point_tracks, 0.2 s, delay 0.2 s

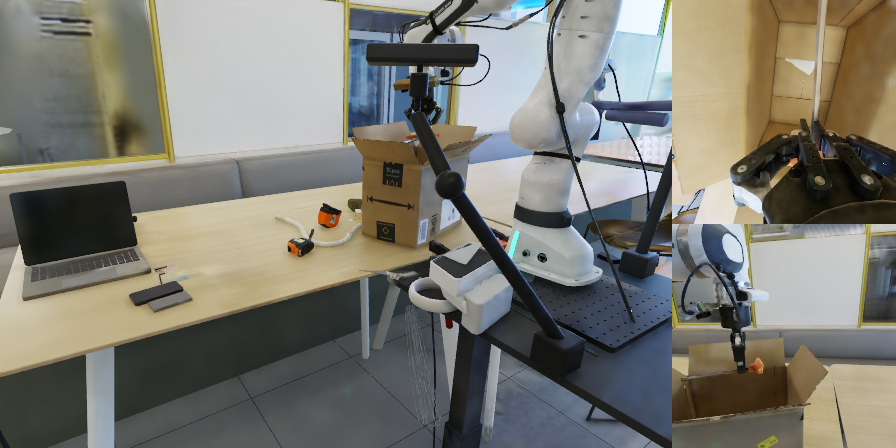R 292 -295 1375, 7 96 26, -83 -9 56, 9. Camera 496, 0 -95 -33
0: (423.6, 96.9, 1.343)
1: (428.4, 134.6, 1.367)
2: (420.2, 134.9, 1.383)

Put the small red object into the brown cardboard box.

0: (426.4, 117.5, 1.371)
1: (430.6, 154.0, 1.396)
2: (425.2, 154.1, 1.409)
